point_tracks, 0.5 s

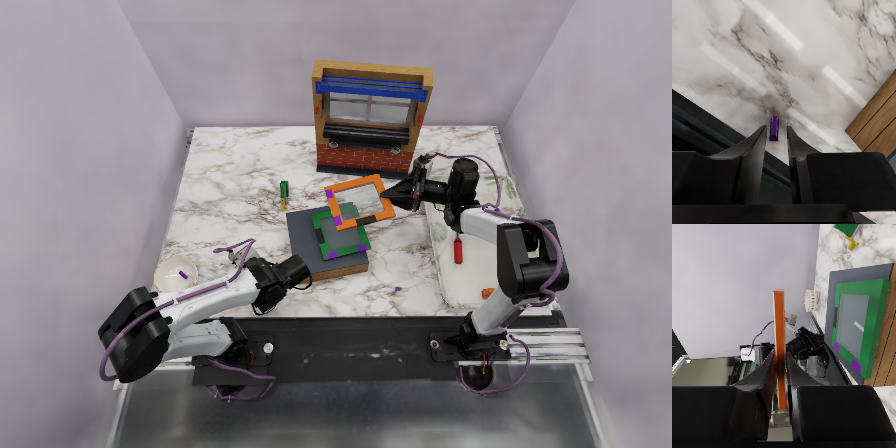R 127 -74 894, -97 -19 18, 6 51 86, 10. L -183 199 944, -31 12 94, 75 -58 32, 22. Camera 949, 0 -50 -87
0: (433.5, 203.4, 0.872)
1: (386.1, 191.7, 0.881)
2: (385.4, 198.5, 0.907)
10: (274.6, 301.3, 0.831)
11: (274.5, 292.5, 0.951)
12: (261.8, 302.7, 0.937)

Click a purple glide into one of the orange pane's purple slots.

0: (433.5, 203.4, 0.872)
1: (386.0, 192.9, 0.886)
2: (385.5, 197.5, 0.903)
10: (273.1, 303.0, 0.837)
11: (273.0, 294.3, 0.957)
12: (260.4, 304.0, 0.943)
